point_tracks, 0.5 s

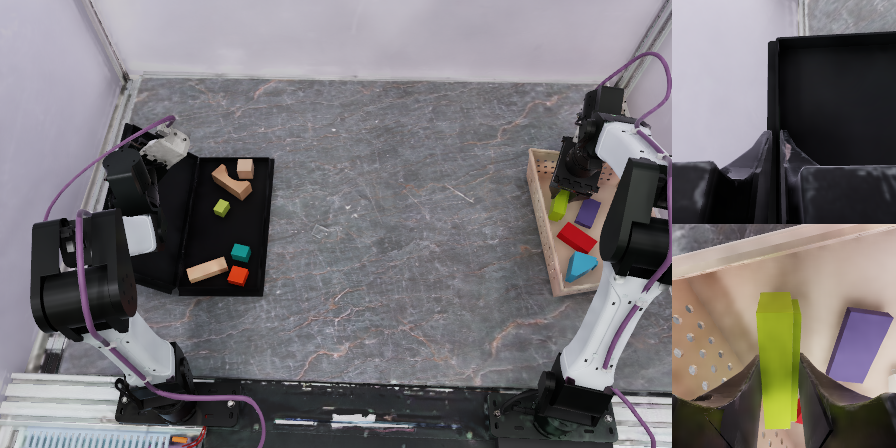R 444 -60 1080, 14 19 97, 93 31 -19, 23. L -391 -123 1027, -28 -67 69, 67 38 64, 4. Camera 955, -1 -50 -87
0: (580.6, 176.5, 0.964)
1: (551.4, 190.0, 1.084)
2: (573.7, 196.6, 1.076)
10: (127.8, 198.9, 0.944)
11: (132.2, 161.0, 1.035)
12: (120.6, 155.2, 1.020)

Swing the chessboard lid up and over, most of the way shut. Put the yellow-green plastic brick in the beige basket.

0: (580.4, 179.8, 0.976)
1: (552.9, 193.3, 1.096)
2: (573.9, 199.8, 1.087)
10: (147.8, 195.0, 0.931)
11: (143.3, 153.2, 1.013)
12: (134.8, 147.2, 0.997)
